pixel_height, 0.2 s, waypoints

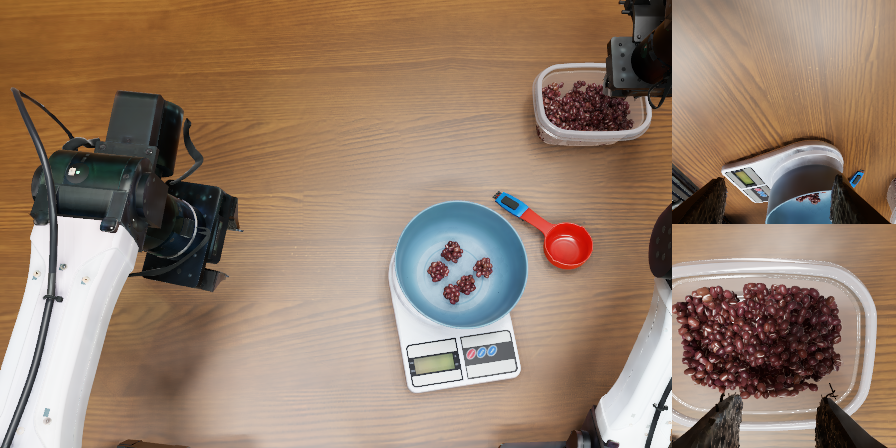R 376 781 461, 1 98 19, 100 -1 0, 32. L -133 703 212, 29 95 9, 21 -15 97, 48. Camera 912, -1 95 33, 100 1 0

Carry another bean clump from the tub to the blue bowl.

R619092118496501502501 L222250209500500500499
